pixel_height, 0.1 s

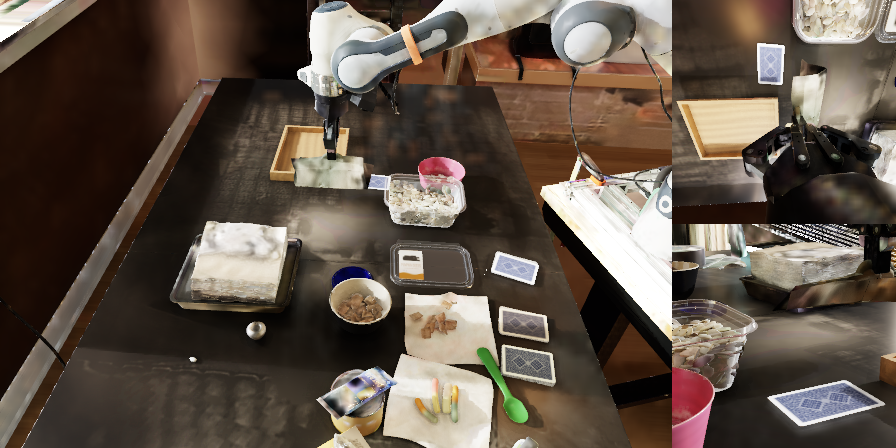R -8 664 1063, 1 100 1, -9 1 -100, 9. Camera 770, 0 64 77, 100 0 0

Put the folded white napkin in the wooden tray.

R329145116496520505492
